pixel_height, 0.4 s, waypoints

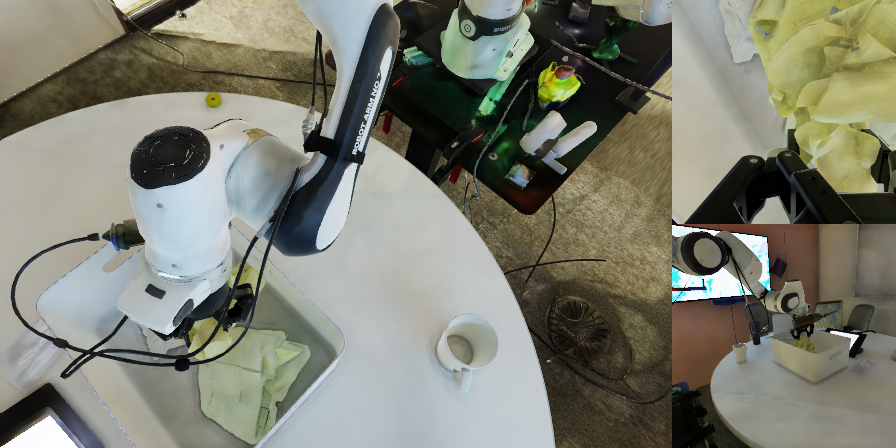R -192 636 142, -14 96 -23, 93 21 30, 50. Camera 773, 0 89 45, 100 0 0

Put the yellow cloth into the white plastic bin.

R209337120503500503464
